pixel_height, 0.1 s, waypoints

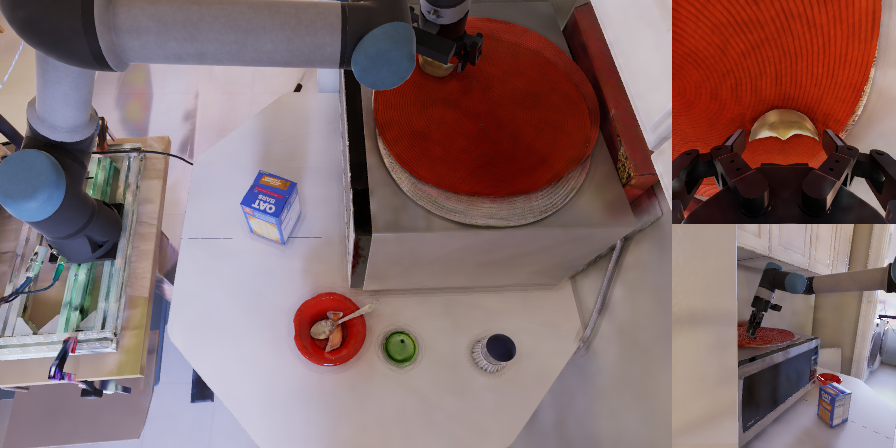R 195 582 639, 17 94 29, -86 0 51, 84. Camera 925, 1 90 44, 100 -1 0

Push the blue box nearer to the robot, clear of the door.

R441045371500500500501
